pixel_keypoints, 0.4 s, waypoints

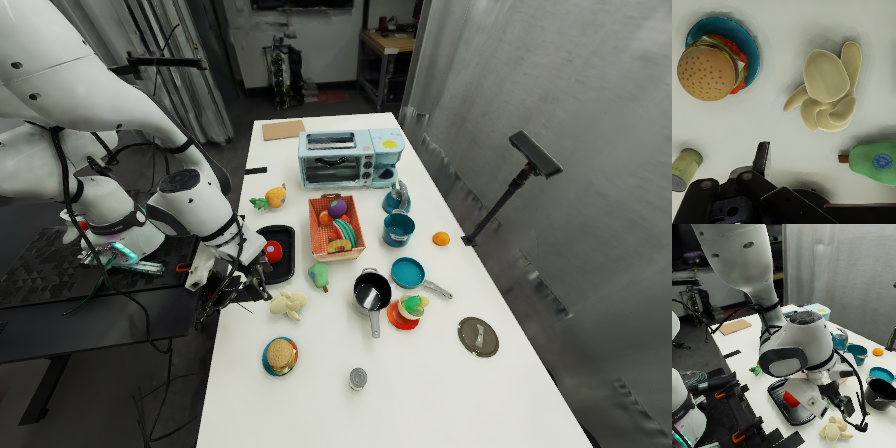R -178 162 648, 27 69 67, -19 -64 75, 89. Camera 763, 0 -65 -76

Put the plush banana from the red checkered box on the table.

R410549498433614502433568494
